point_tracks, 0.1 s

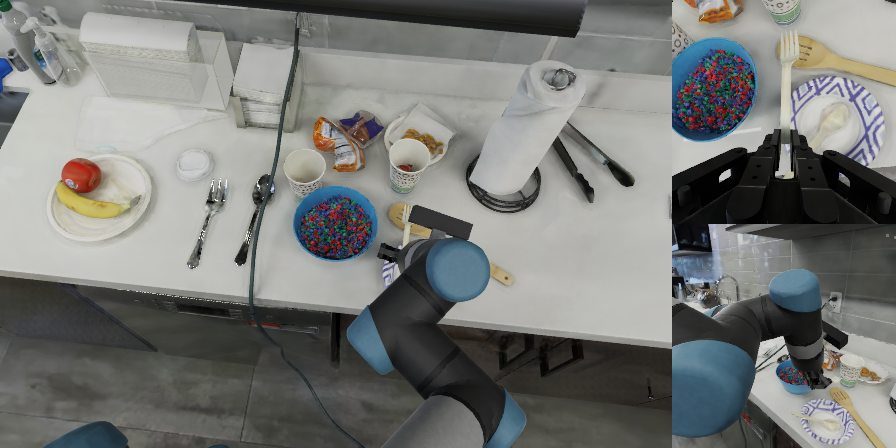R 124 65 867, -8 4 100, 95 32 7, 9. Camera 950, 0 -46 -89
0: (423.0, 263.3, 0.748)
1: (397.8, 257.7, 0.866)
2: (412.9, 262.8, 0.868)

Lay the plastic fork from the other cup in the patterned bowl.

0: (436.5, 307.3, 0.745)
1: (417.1, 295.0, 0.865)
2: (428.2, 296.6, 0.865)
